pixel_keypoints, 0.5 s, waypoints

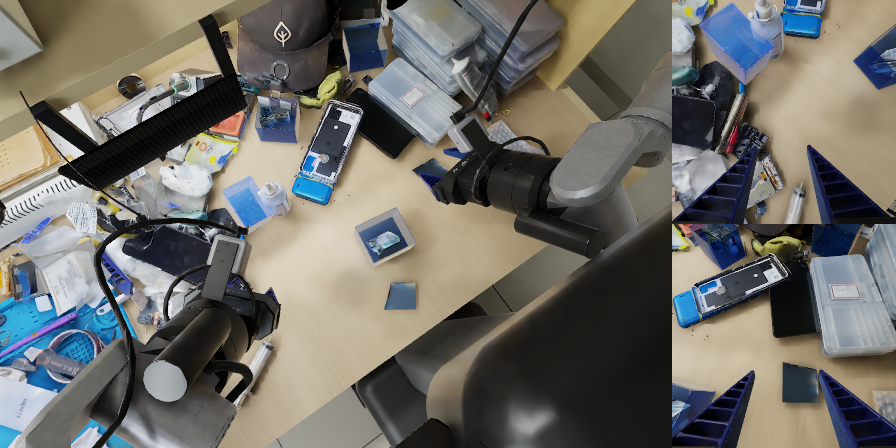R 177 -109 709, -50 -33 80, 73 -65 19, 65. L -128 98 607, 10 -24 97, 98 20 -6, 51. Camera 732, 0 -27 -96

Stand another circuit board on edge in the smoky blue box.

R658462588589450563621404561 L387651500438601500396588500
